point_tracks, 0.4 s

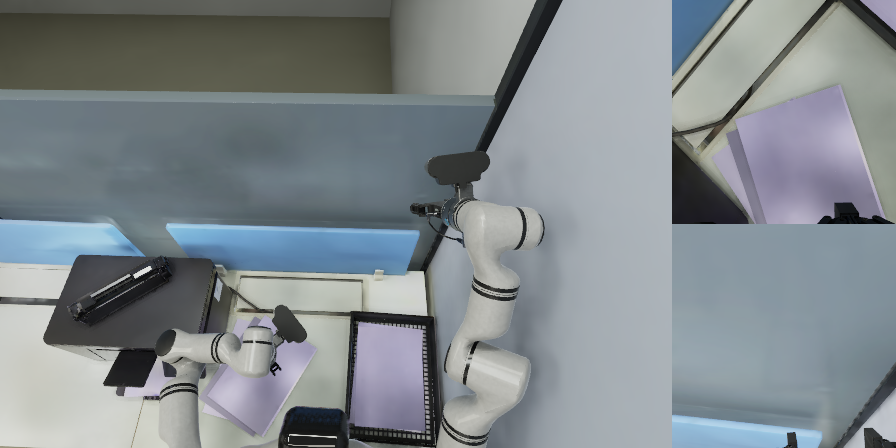R 207 -40 818, -5 -14 99, 99 -12 3, 62. L -179 364 1020, -8 40 91, 65 72 -25, 0. Camera 1294, -1 -49 -87
0: (452.1, 211.6, 0.699)
1: (413.6, 207.8, 0.816)
2: (451.2, 203.3, 0.819)
10: (265.2, 356.4, 0.910)
11: (271.4, 363.2, 1.017)
12: (266.8, 357.2, 1.022)

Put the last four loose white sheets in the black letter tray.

10: (266.5, 358.3, 0.920)
11: (277.1, 371.2, 1.021)
12: (263.3, 353.6, 1.037)
